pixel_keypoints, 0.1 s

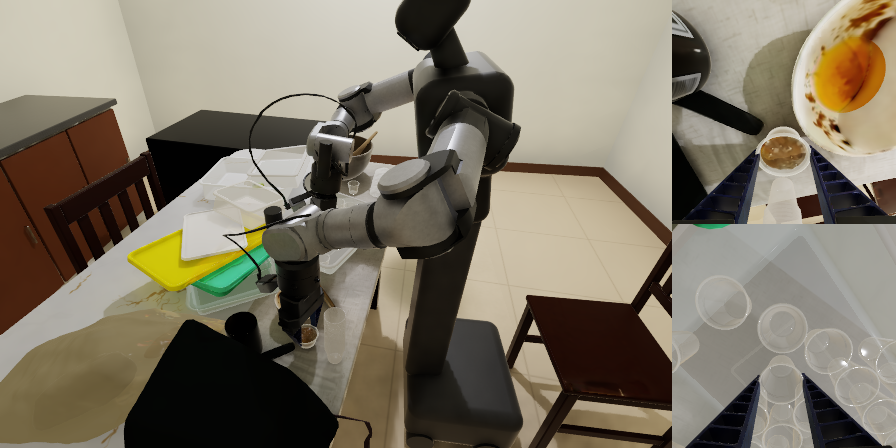R -46 31 1145, -16 85 50, -35 -52 78, 44. L -68 252 847, 0 83 56, 53 -47 70, 54. Camera 707, 0 -83 -56

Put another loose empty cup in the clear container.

R491461496490523493482503499 L468605492479647490462677496
